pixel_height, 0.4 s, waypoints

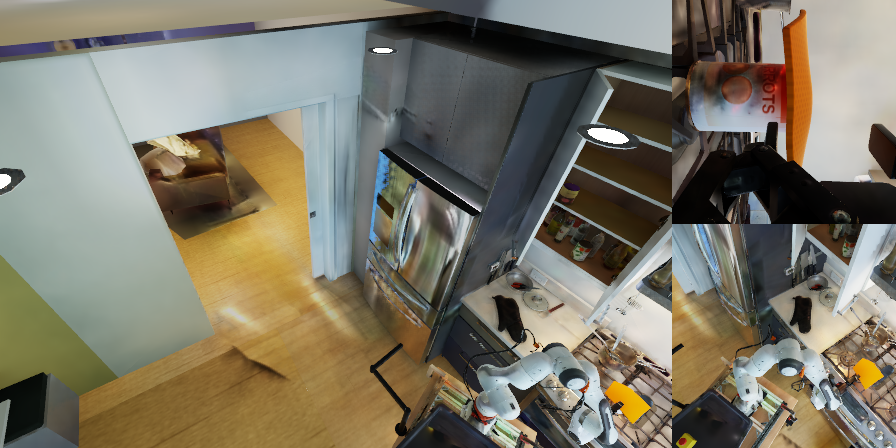R 1492 1863 684, 90 0 43, 0 -100 1, 70. Camera 2027, 0 65 76, 100 0 0

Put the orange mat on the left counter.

R621406154501500500499
